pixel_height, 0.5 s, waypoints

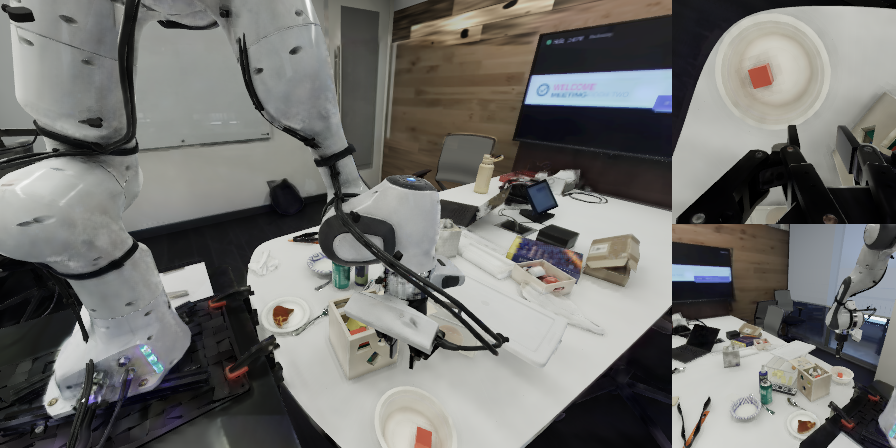R 127 457 351, 7 100 -6, -80 9 60, 36. Camera 649, 0 44 90, 100 0 0

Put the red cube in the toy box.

R426398138504484507500
